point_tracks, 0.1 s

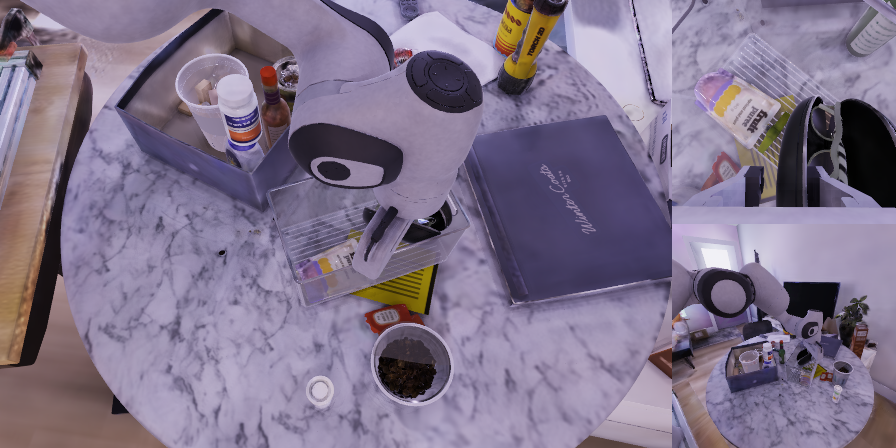R 85 7 628, -3 46 89, 53 -75 40, 28. Camera 670, 0 -45 -89
0: (411.1, 183.1, 0.521)
1: (387.8, 241.9, 0.618)
2: (403.8, 216.3, 0.638)

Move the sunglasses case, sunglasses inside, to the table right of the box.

0: (410.0, 188.1, 0.524)
1: (391.7, 245.2, 0.622)
2: (402.0, 220.5, 0.640)
